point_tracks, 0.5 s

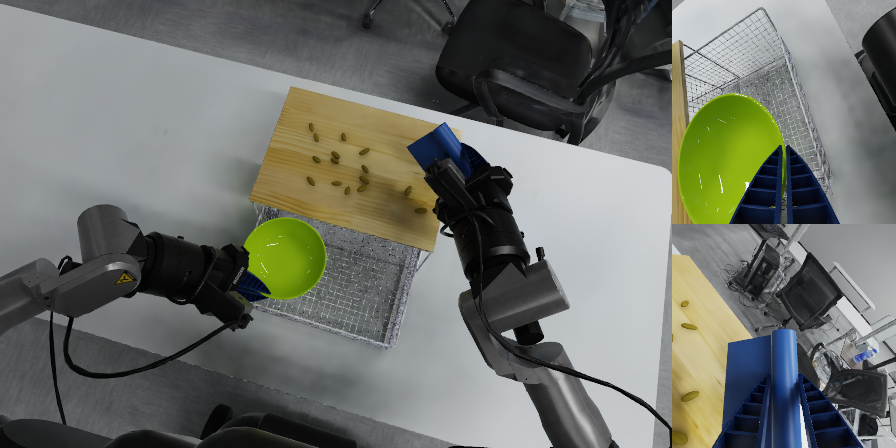R 202 -113 809, -8 -75 65, 72 -50 -48, 27. L -128 117 847, 63 30 72, -50 86 8, 3. Camera 1054, 0 -30 -95
0: (477.6, 209.0, 0.731)
1: (446.0, 163.8, 0.821)
2: (470.1, 147.7, 0.798)
10: (205.0, 276.3, 0.761)
11: (258.6, 297.4, 0.848)
12: (265.2, 285.9, 0.846)

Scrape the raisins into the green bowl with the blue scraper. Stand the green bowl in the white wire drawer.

0: (393.6, 151.7, 0.761)
1: (367.3, 113.1, 0.844)
2: (372.0, 103.3, 0.832)
10: (227.4, 264.0, 0.825)
11: (276.2, 281.8, 0.913)
12: (280.9, 272.3, 0.912)
